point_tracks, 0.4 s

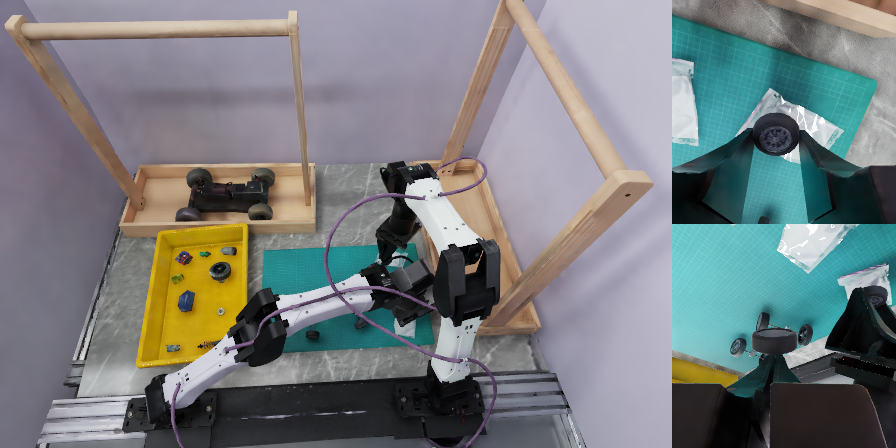R 122 81 952, -7 63 77, 76 54 -36, 1. L 183 220 972, 50 32 80, 34 78 -52, 38. Camera 972, 1 -57 -82
0: (394.0, 226.6, 0.859)
1: (381.4, 254.2, 0.956)
2: (388.2, 259.0, 0.948)
10: (389.7, 303.4, 0.876)
11: (413.0, 320.9, 0.957)
12: (403.2, 300.5, 0.987)

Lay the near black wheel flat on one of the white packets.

0: (393.6, 226.6, 0.861)
1: (381.4, 254.4, 0.958)
2: (387.9, 258.9, 0.950)
10: (388.1, 309.5, 0.882)
11: (408.1, 325.7, 0.968)
12: (401.2, 310.6, 0.991)
